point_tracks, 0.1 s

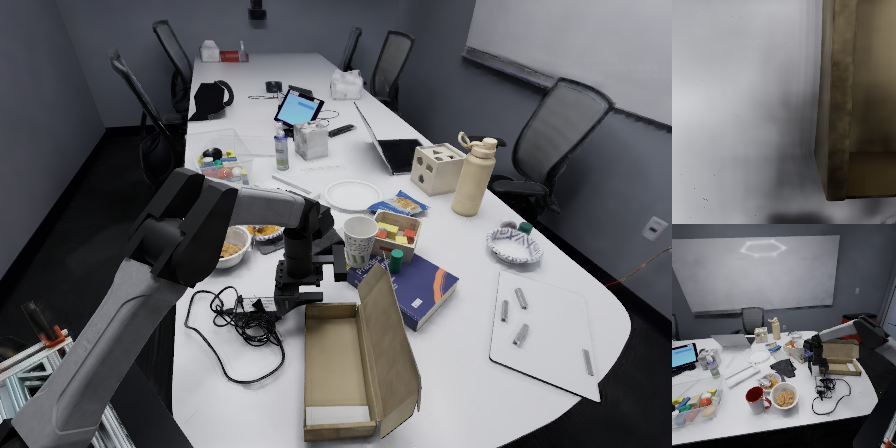R -125 173 753, -3 82 57, 6 57 -82, 73. Camera 632, 4 -80 -59
0: (277.6, 259.5, 0.685)
1: (282.9, 284.7, 0.791)
2: (279.8, 315.6, 0.715)

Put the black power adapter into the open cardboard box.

0: (274.5, 264.7, 0.691)
1: (280.5, 289.2, 0.797)
2: (278.3, 320.1, 0.721)
